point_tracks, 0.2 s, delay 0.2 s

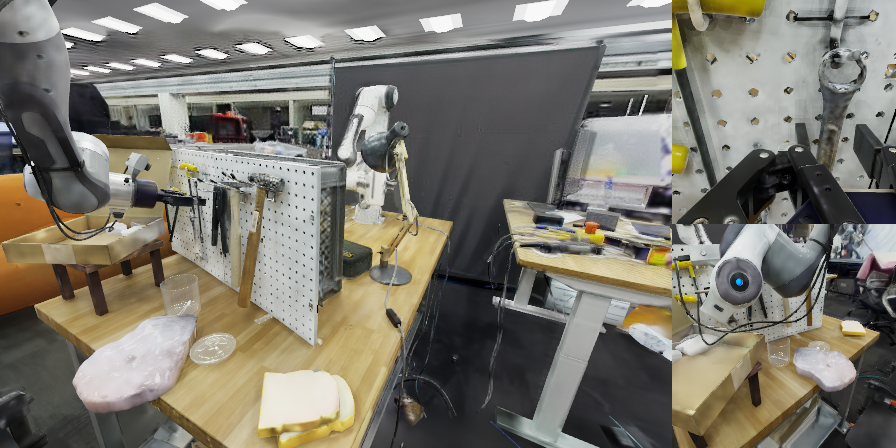R -408 -70 829, 71 6 70, 67 23 -70, 38. Camera 464, 3 -95 -30
0: (152.0, 195.3, 0.745)
1: (196.2, 198.8, 0.849)
2: (202.5, 202.2, 0.808)

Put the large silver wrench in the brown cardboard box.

0: (152.8, 195.9, 0.747)
1: (198.4, 201.1, 0.839)
2: (200.7, 202.4, 0.826)
